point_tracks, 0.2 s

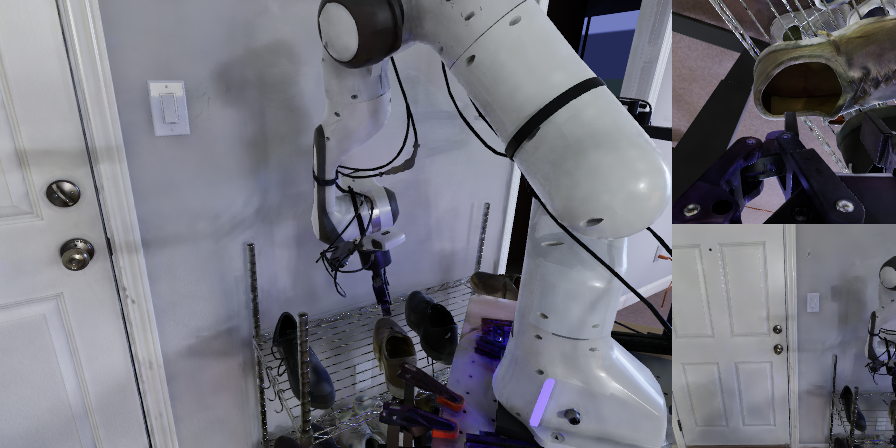R 128 207 965, 25 94 21, 15 -25 96, 49. Camera 471, 0 -94 -34
0: (376.3, 262.9, 0.940)
1: (387.3, 314.0, 0.932)
2: (387.8, 301.2, 0.998)

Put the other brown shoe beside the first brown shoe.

0: (378.5, 262.1, 0.926)
1: (389.0, 314.5, 0.913)
2: (389.5, 302.4, 0.981)
